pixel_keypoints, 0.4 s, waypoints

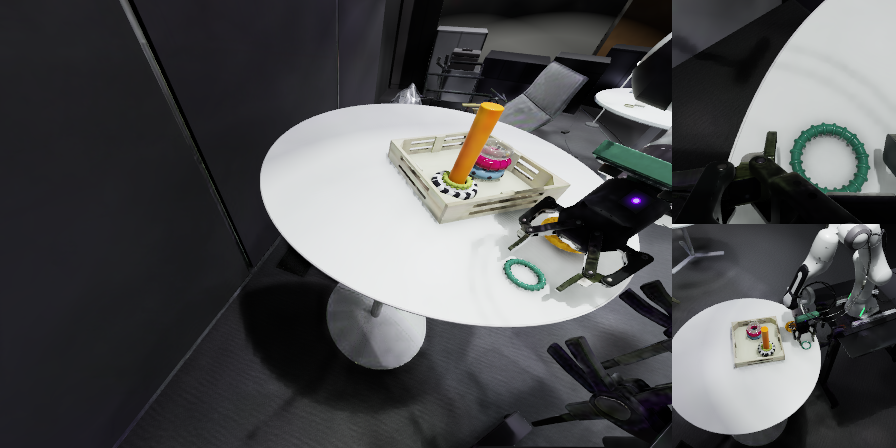R 321 72 381, -66 69 29, -42 -66 62, 79. Camera 350, 1 -69 -72

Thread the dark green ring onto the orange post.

R758498538720611532663539535
